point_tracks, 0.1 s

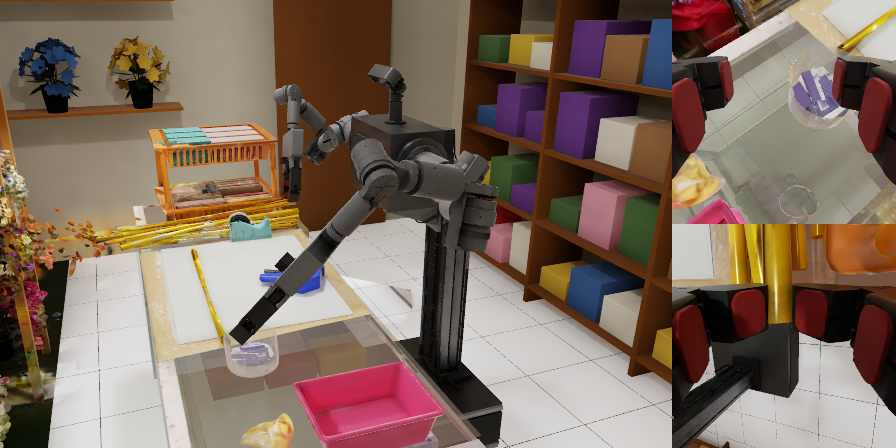R -178 -81 2418, -2 100 -6, -29 5 96, 2. L -186 213 1356, -61 64 47, 34 -32 88, 106. Base. Head 0 50. Camera 832, 0 -94 -34
0: (291.9, 173.4, 2.426)
1: (291.6, 203.2, 2.408)
2: (290.4, 203.7, 2.429)
10: (283.1, 287.7, 1.300)
11: (265.0, 307.3, 1.411)
12: (238.9, 333.4, 1.300)
base: (0.000, 0.000, 0.000)
head: (0.000, 0.872)

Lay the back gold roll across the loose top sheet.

0: (292.5, 168.2, 2.402)
1: (292.0, 198.8, 2.398)
2: (290.7, 198.7, 2.417)
10: (283.2, 287.8, 1.300)
11: (264.9, 307.4, 1.411)
12: (238.8, 333.5, 1.300)
head: (0.000, 0.870)
